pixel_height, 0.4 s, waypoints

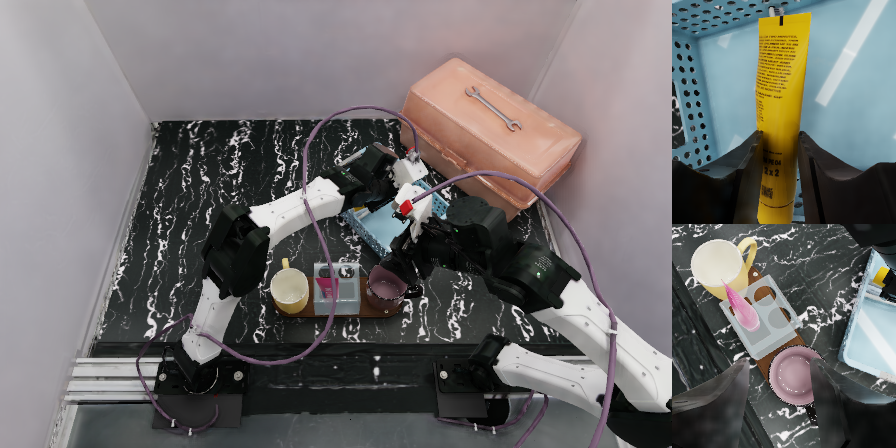R 99 660 333, -75 49 45, 52 1 85, 45. L 106 825 574, 48 70 53, 45 32 -83, 24. Camera 943, 0 86 51, 100 0 0

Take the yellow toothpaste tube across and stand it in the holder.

R391247286504493501501 L377180180511513477476
